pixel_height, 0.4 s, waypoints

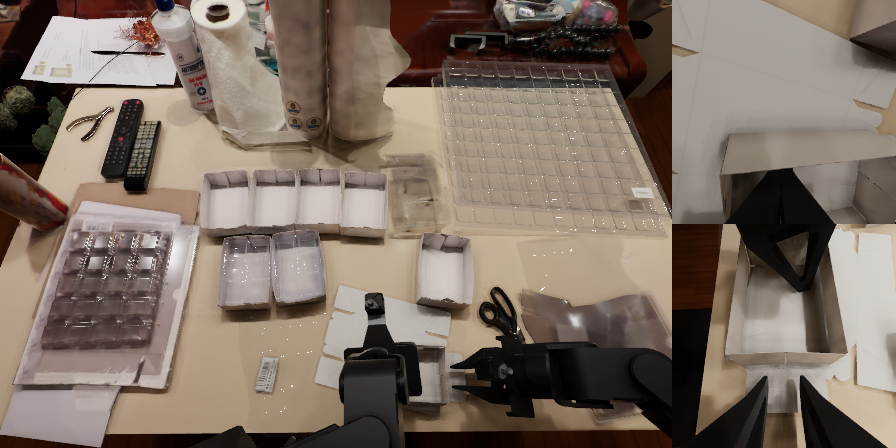R 197 609 39, -70 71 3, 5 0 100, 25. L 89 619 65, 24 93 27, 97 -25 2, 0. Camera 635, 1 90 45, 100 -1 0

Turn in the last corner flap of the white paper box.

R460377028500500500501 L387363009498501501500
